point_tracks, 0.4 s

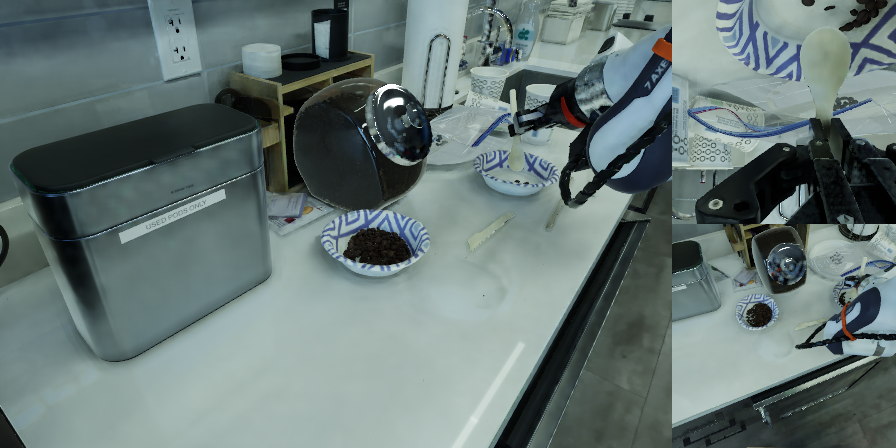R 326 -171 816, -30 9 95, -93 19 -31, 11. Camera 405, 0 -84 -54
0: (571.3, 106.3, 0.702)
1: (525.5, 127.5, 0.821)
2: (511.5, 129.7, 0.812)

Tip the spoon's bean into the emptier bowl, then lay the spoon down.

0: (569.4, 105.7, 0.705)
1: (521.5, 127.0, 0.822)
2: (512.5, 128.4, 0.816)
